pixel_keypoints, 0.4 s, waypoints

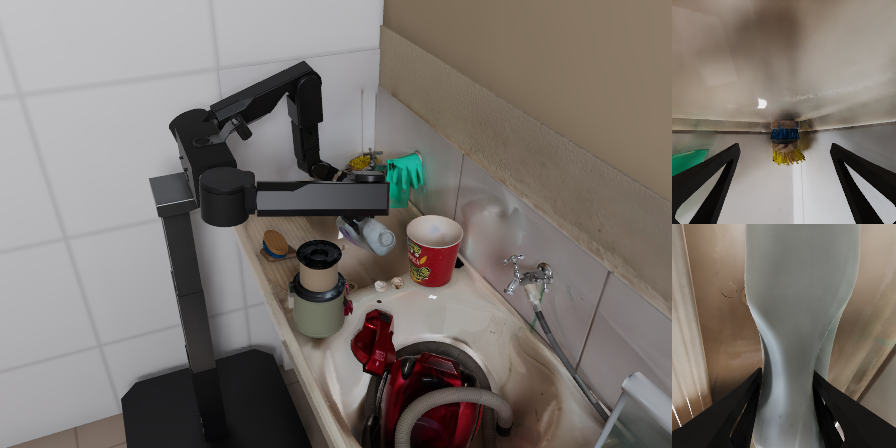R 90 10 1935, 30 68 66, 79 -57 23, 50. L 8 -166 2161, 59 21 78, -67 -41 62, 99. Camera 1393, 0 -83 -56

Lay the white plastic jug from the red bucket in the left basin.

R510483537518523538525515533 L482419500490423501514442498
